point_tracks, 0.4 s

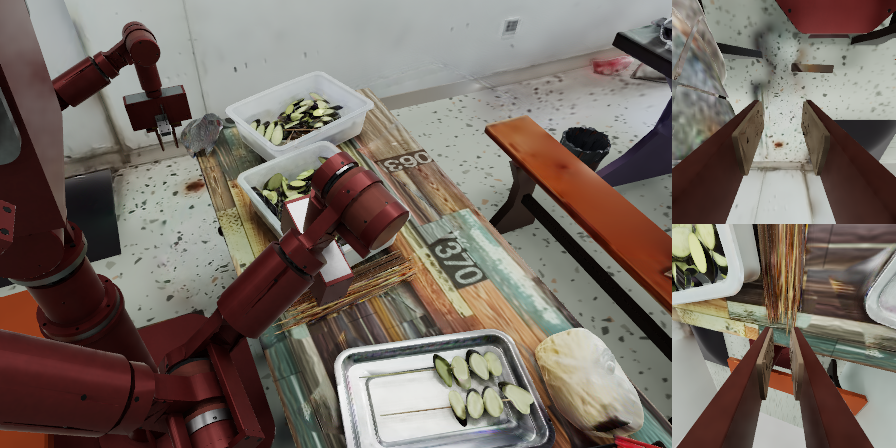R -48 92 782, -17 52 84, 44 80 -41, 11. L -432 -209 1248, 0 71 71, -92 28 -27, 28. Camera 751, -1 -71 -71
0: (316.1, 245.0, 0.682)
1: (302.3, 272.5, 0.789)
2: (310.3, 289.0, 0.776)
10: (156.5, 102.1, 1.163)
11: (159.5, 145.4, 1.242)
12: (178.2, 141.1, 1.255)

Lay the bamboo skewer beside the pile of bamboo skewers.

0: (316.1, 245.0, 0.682)
1: (302.2, 272.4, 0.789)
2: (310.4, 289.2, 0.776)
10: (165.5, 99.9, 1.167)
11: (168.2, 143.2, 1.245)
12: (186.8, 138.8, 1.258)
